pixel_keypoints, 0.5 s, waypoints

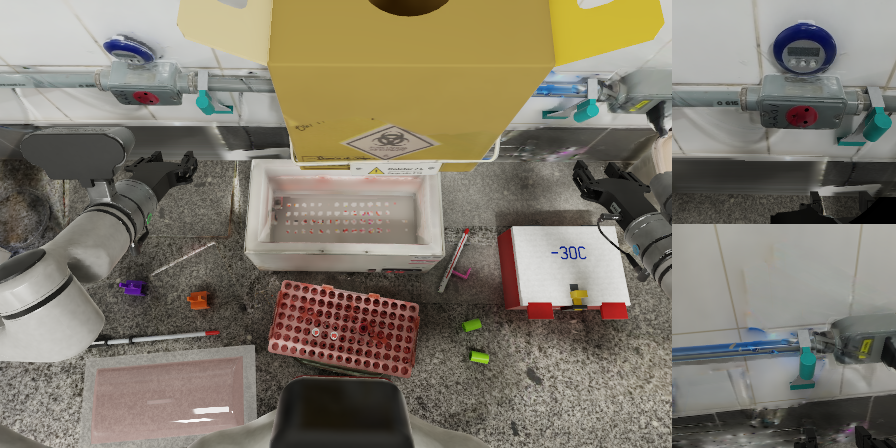R 395 -80 634, 3 -63 78, 100 6 1, 41. L -246 -97 631, 0 -49 87, 100 -1 0, 41. Camera 845, 0 -29 -96

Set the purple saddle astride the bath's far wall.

R810516502740454519782457518 L286487537342442539300444539
